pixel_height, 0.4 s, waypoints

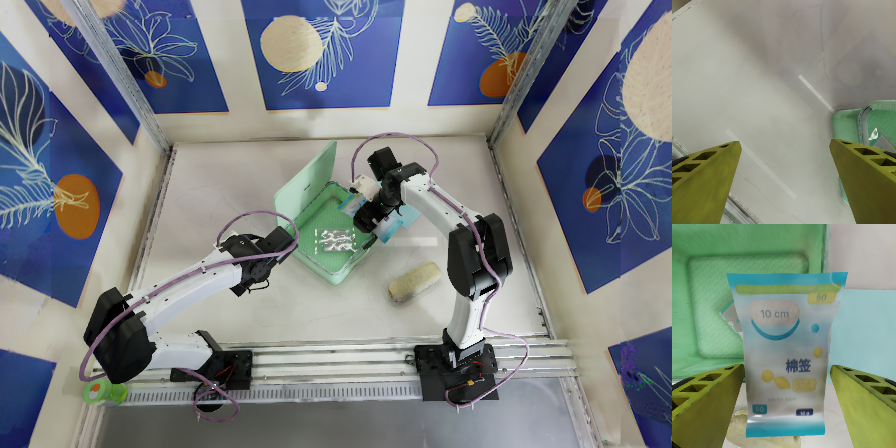R 81 859 530, -27 94 20, 64 2 77, 84. L -239 848 370, -32 86 41, 68 -10 73, 88. Camera 971, -2 86 50, 100 2 0

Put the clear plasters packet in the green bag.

R340214087503505498459 L195283115496431519499
